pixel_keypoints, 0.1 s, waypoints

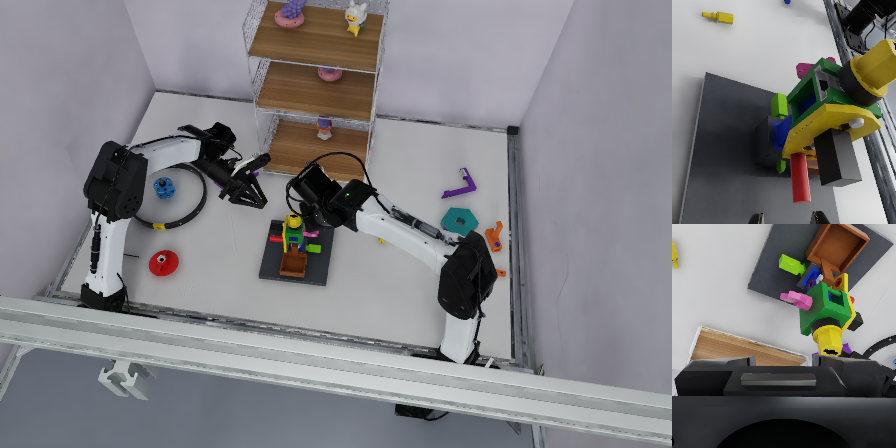R -38 -26 1188, -20 -1 98, -95 26 -19, 50. L -184 -53 1306, 79 60 13, -19 43 -88, 21. Camera 1202, 1 -54 -84

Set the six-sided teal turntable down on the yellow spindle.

R508507491518514491484523493 L386422499424472502428464497
